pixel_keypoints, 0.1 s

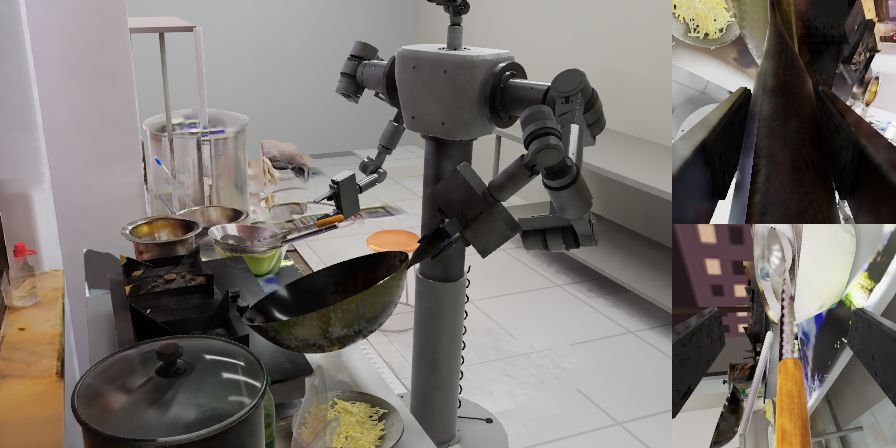R -60 -51 2496, -74 43 -53, 14 85 50, 72. L 192 44 1396, -54 54 64, -62 -78 13, 34. Base. Head -15 48. Camera 969, 0 -94 -34

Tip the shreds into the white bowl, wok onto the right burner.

R508459500482461499485497501 L613496526569528524575540528 B500500500 E500499
